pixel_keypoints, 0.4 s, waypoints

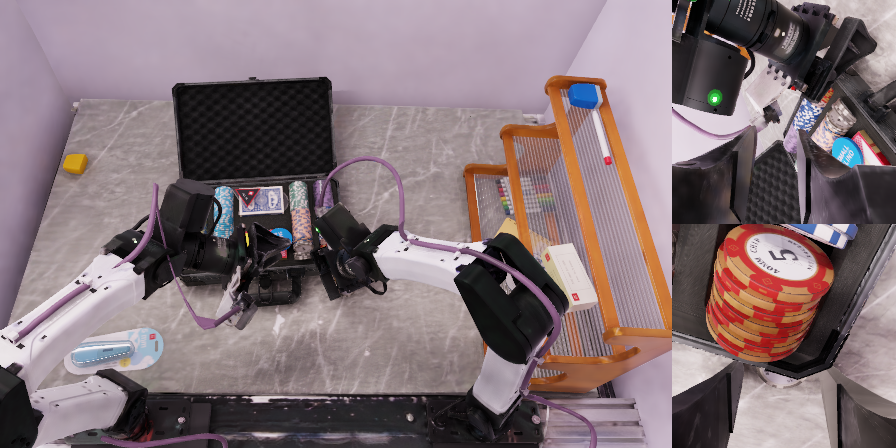R 19 118 1025, -22 16 96, 89 -36 27, 54. L -93 46 853, 86 21 46, -46 69 55, 29. Camera 953, 5 -52 -86

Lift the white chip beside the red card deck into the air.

R526584500500595504520581496 L375520499438558500452526497
